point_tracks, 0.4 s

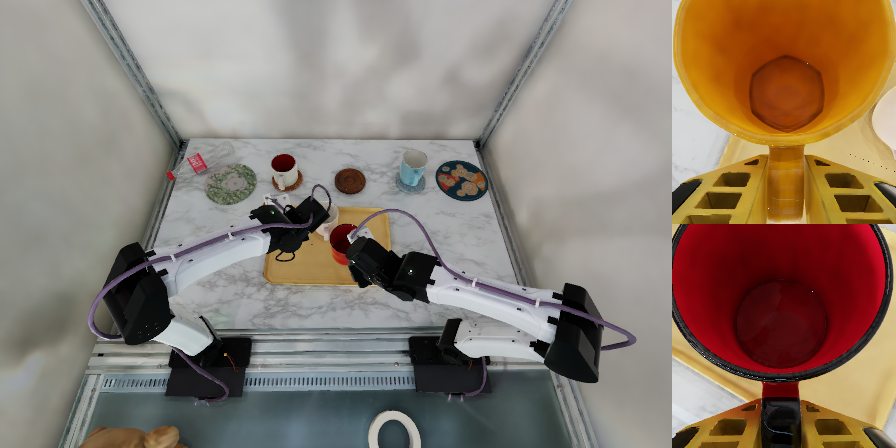R 60 98 778, -29 -6 96, 87 -42 24, 14. L -140 16 812, -22 -8 97, 94 -28 19, 15. Camera 852, 1 -50 -86
0: (378.8, 271.9, 0.663)
1: (353.5, 265.1, 0.774)
2: (364.7, 259.2, 0.782)
10: (286.7, 235.3, 0.695)
11: (290.1, 228.1, 0.815)
12: (277.4, 231.8, 0.808)

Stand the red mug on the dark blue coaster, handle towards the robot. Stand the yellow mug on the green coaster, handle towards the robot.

0: (395.7, 262.2, 0.675)
1: (370.8, 255.0, 0.787)
2: (377.4, 251.9, 0.792)
10: (271.9, 222.7, 0.714)
11: (277.5, 217.3, 0.833)
12: (270.4, 219.0, 0.830)
